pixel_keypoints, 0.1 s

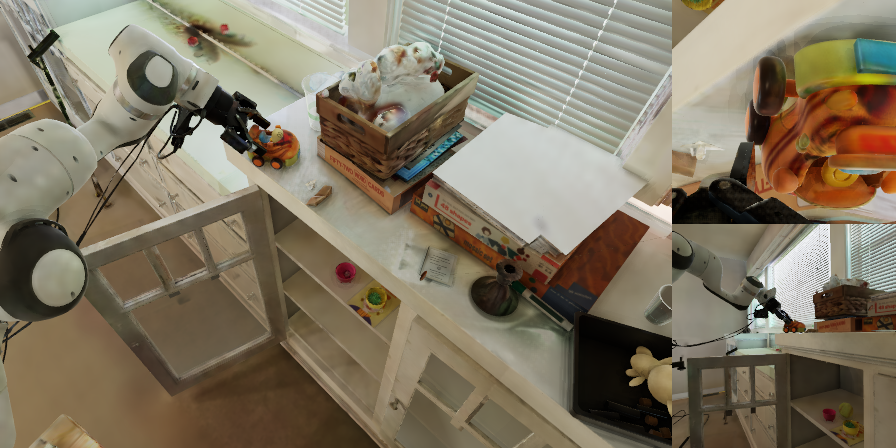R -157 -191 994, 71 43 55, 0 -79 62, 87. Camera 1081, 0 -63 -77

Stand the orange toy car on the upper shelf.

R386328504428396507433351501
